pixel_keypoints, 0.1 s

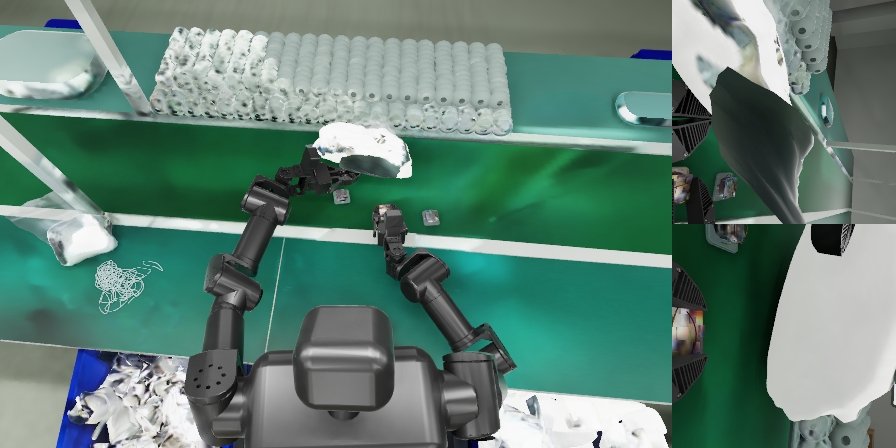R 156 -47 1305, -6 -66 75, 100 -9 0, 35. L 62 -151 1256, 92 -13 36, 30 85 -44, 0. Camera 1196, -1 -45 -89

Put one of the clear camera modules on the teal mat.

R558553480551512481557512480 L484432500521431500519423500
